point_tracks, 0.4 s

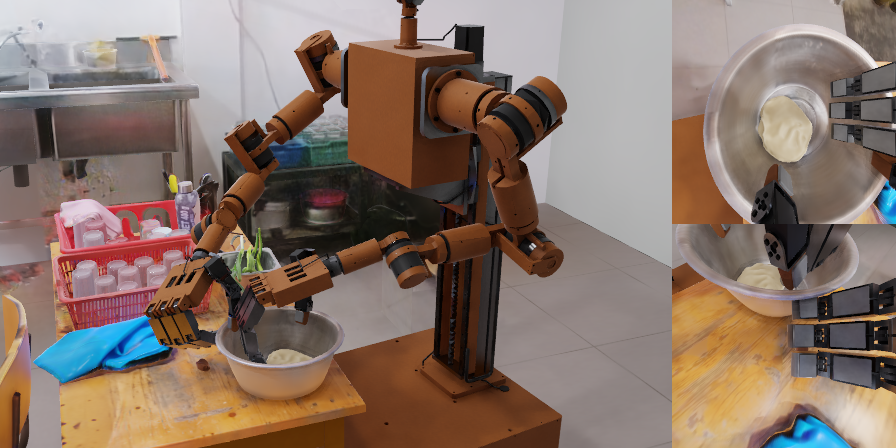R -241 244 1728, 64 64 43, 72 -70 -2, 13, tips -140 -58 124, -114 -77 117, -89 -101 115, -69 -127 103. L -97 231 1735, 33 81 48, -41 59 -70, 92, tips -134 48 137, -186 154 122, -159 181 122, -131 205 111. Base. Camera 913, 0 -94 -34
0: (186.9, 302.7, 1.677)
1: (220.8, 340.6, 1.729)
2: (231.5, 330.2, 1.728)
3: (-0.140, -0.058, 0.124)
4: (-0.114, -0.077, 0.117)
5: (-0.089, -0.101, 0.115)
6: (-0.069, -0.127, 0.103)
10: (271.5, 287.0, 1.677)
11: (280.0, 346.8, 1.696)
12: (302.9, 312.2, 1.774)
13: (-0.134, 0.048, 0.137)
14: (-0.186, 0.154, 0.122)
15: (-0.159, 0.181, 0.122)
16: (-0.131, 0.205, 0.111)
base: (0.000, 0.000, 0.000)

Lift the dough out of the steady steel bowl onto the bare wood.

0: (186.4, 301.9, 1.676)
1: (220.6, 339.8, 1.727)
2: (230.9, 329.7, 1.727)
4: (-0.114, -0.077, 0.118)
5: (-0.088, -0.100, 0.114)
10: (276.5, 289.2, 1.685)
11: (285.1, 349.1, 1.699)
12: (313.7, 316.1, 1.769)
14: (-0.186, 0.153, 0.122)
